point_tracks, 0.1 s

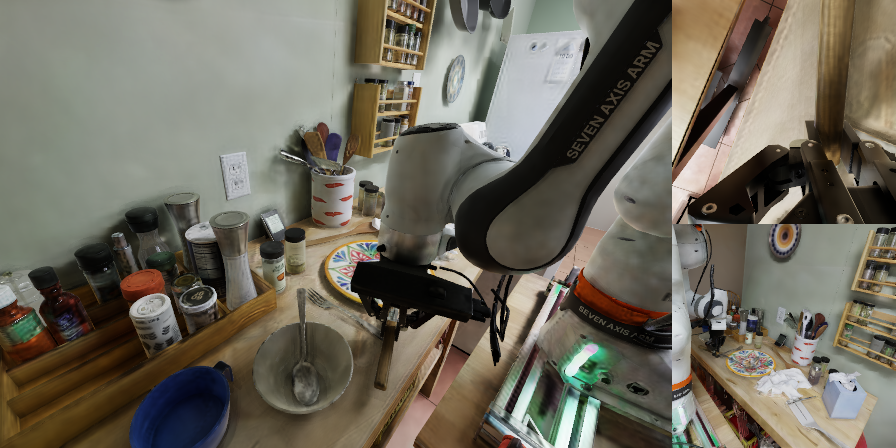R 97 189 473, -5 89 45, -94 -19 27, 20. Camera 408, 4 -89 -46
0: (400.9, 276.0, 0.420)
1: (401.6, 333.6, 0.468)
2: (379.3, 327.0, 0.479)

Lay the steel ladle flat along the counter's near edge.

0: (413.1, 247.2, 0.415)
1: (406.9, 306.5, 0.467)
2: (395.4, 303.5, 0.472)
